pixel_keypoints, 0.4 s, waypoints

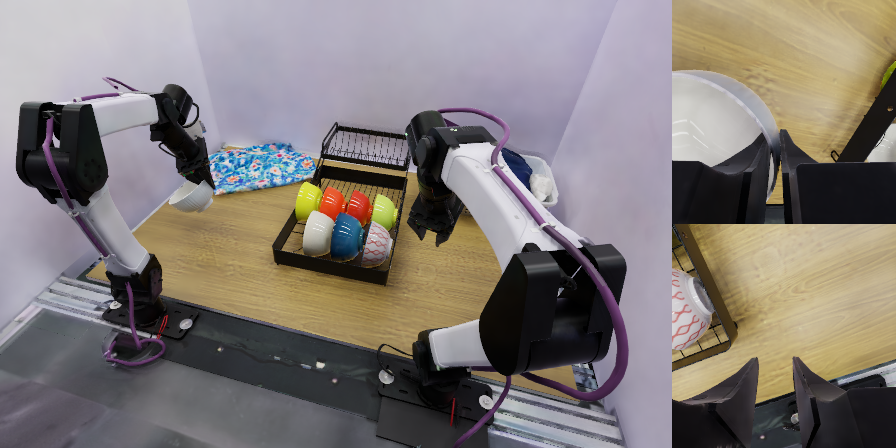R 188 21 685, 29 37 88, 83 37 -43, 29. L -329 -106 914, 22 43 88, 94 -33 -8, 8. Camera 652, 0 -76 -65

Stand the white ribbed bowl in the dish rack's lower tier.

R592480500583508502608525498 L350394458396424442391431447
